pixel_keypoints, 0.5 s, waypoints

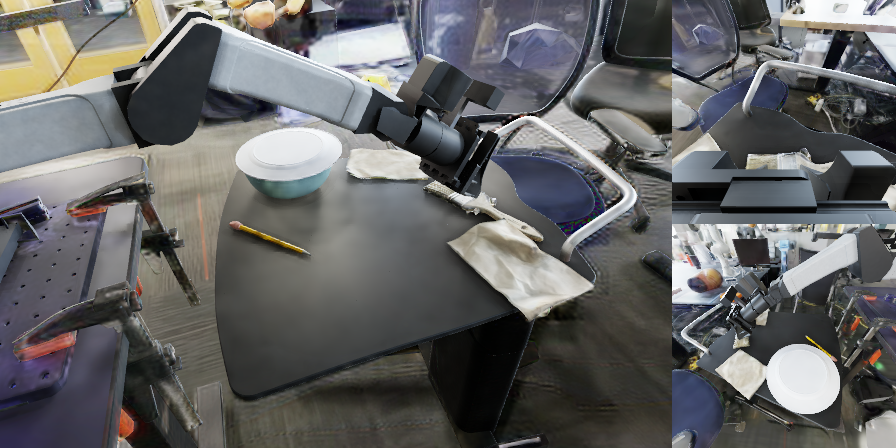R 214 -63 688, 73 16 66, 52 50 -70, 50. Camera 422, -7 -78 -62

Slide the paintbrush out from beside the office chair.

R574434461579447492619466506
